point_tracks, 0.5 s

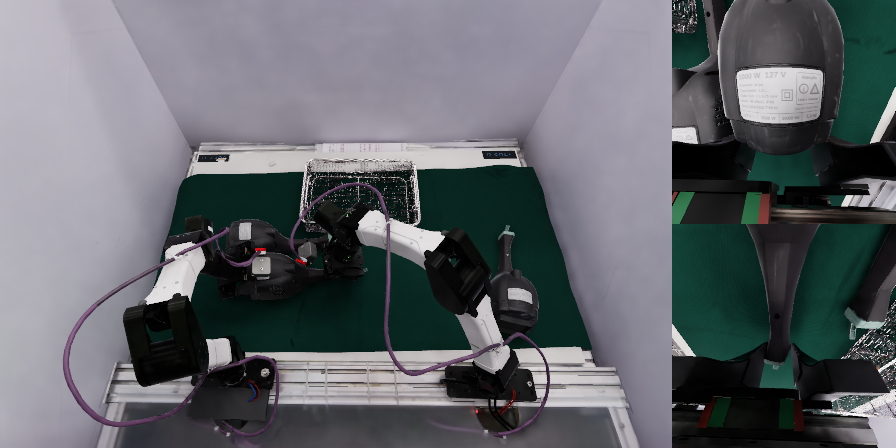R 40 126 1008, -17 57 80, -14 -82 56, 39. L -237 143 982, 55 30 78, 9 91 -41, 73. Camera 964, -4 -54 -84
0: (360.8, 247.6, 0.912)
1: (352.5, 280.7, 0.991)
2: (349.0, 261.2, 1.024)
10: (208.9, 268.8, 0.889)
11: (245.7, 295.7, 0.963)
12: (246.1, 261.5, 1.002)

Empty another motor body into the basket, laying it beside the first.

0: (356.9, 244.6, 0.943)
1: (348.0, 273.1, 1.028)
2: (345.9, 267.0, 1.040)
10: (208.5, 282.0, 0.887)
11: (246.6, 301.3, 0.965)
12: (244.1, 283.4, 0.994)
